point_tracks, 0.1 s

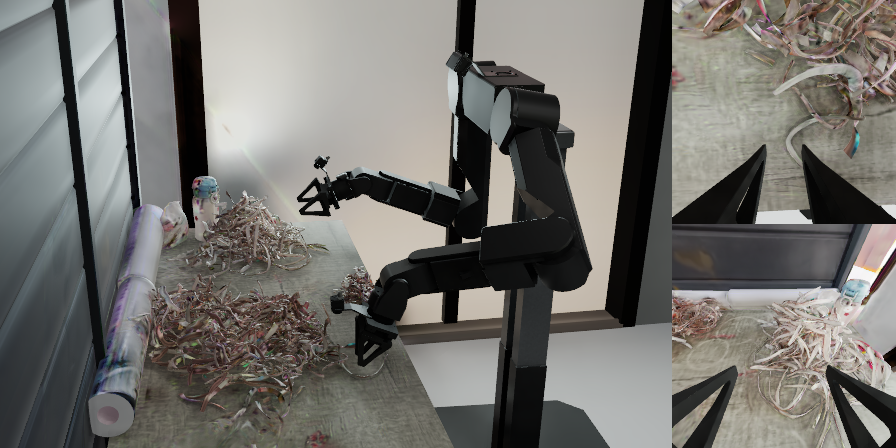R -88 -51 2124, -92 38 4, -11 -35 93, 99. L 51 262 1587, -38 88 28, -9 -33 94, 39. Camera 848, 0 -94 -34
0: (344.5, 187.4, 2.119)
1: (304.4, 212.3, 2.069)
2: (301.3, 197.5, 2.179)
10: (386.0, 304.1, 1.553)
11: (360.1, 348.5, 1.614)
12: (363.6, 363.0, 1.559)

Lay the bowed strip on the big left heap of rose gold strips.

10: (386.2, 308.9, 1.566)
11: (361.1, 352.1, 1.629)
12: (364.3, 367.2, 1.574)
